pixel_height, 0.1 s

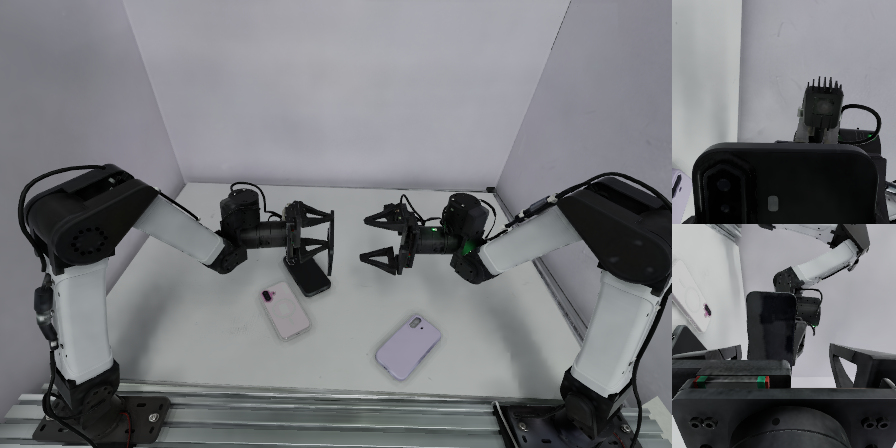R 75 448 474, -100 1 0, -1 -100 2, 98. L -13 471 526, 98 8 18, 7 -99 7, 71. Camera 652, 1 65 76, 100 -2 0

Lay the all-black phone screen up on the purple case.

R369241204500500500501 L330222208507501493479
